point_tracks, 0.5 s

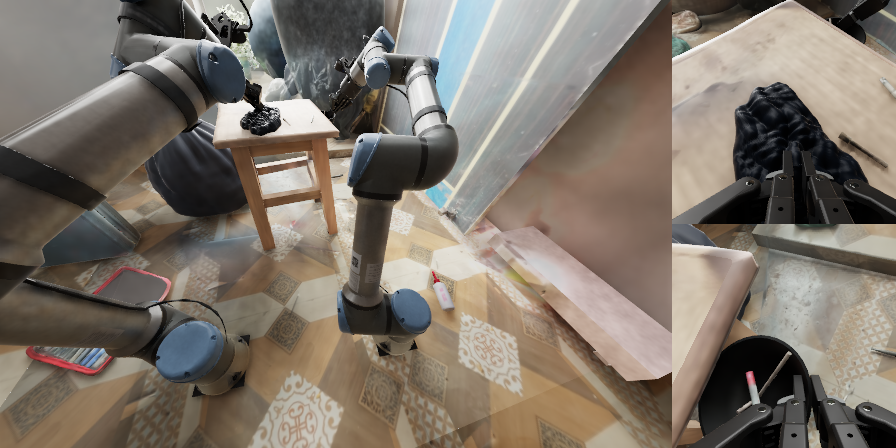R -20 -490 835, -58 33 74, 68 -31 67, 8. L -242 -369 583, 22 2 97, 93 30 -22, 9. Camera 747, 5 -69 -72
0: (348.6, 90.4, 0.746)
1: (329.4, 113.4, 0.826)
2: (333.7, 113.9, 0.845)
10: (227.5, 74.3, 0.467)
11: (261.8, 105.9, 0.580)
12: (254.1, 104.4, 0.587)

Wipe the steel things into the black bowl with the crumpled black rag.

0: (348.6, 90.4, 0.746)
1: (330.0, 113.5, 0.829)
2: (333.1, 113.9, 0.842)
10: (227.6, 74.8, 0.463)
11: (260.9, 106.2, 0.578)
12: (255.5, 105.1, 0.583)
